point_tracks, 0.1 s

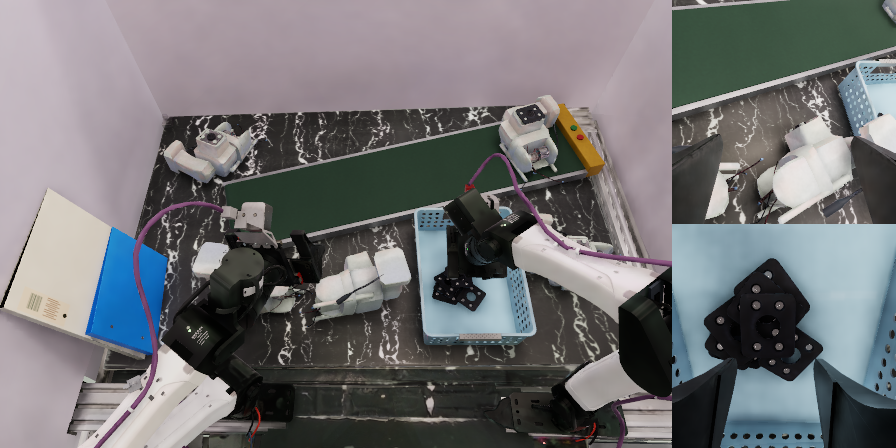R 273 97 978, 6 14 99, 100 -1 -6, 56. L -72 39 847, 33 -63 70, 91 0 -42, 92. Camera 968, -5 -52 -85
0: (483.5, 268.4, 0.859)
1: (450.3, 271.4, 0.980)
2: (488.1, 271.1, 0.976)
10: (266.2, 295.9, 0.762)
11: (323.6, 246.7, 0.823)
12: (268.6, 245.3, 0.870)

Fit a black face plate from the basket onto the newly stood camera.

0: (483.3, 267.9, 0.860)
1: (450.7, 270.3, 0.982)
2: (488.2, 270.3, 0.977)
